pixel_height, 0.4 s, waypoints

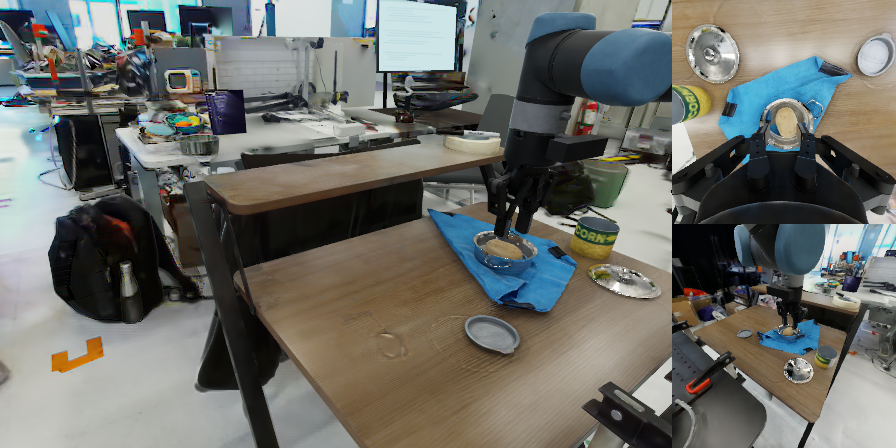R 297 268 588, 1 100 0, -87 1 -49, 42. Camera 340, 2 43 90, 100 -4 0

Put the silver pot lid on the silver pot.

R621253049500531500501
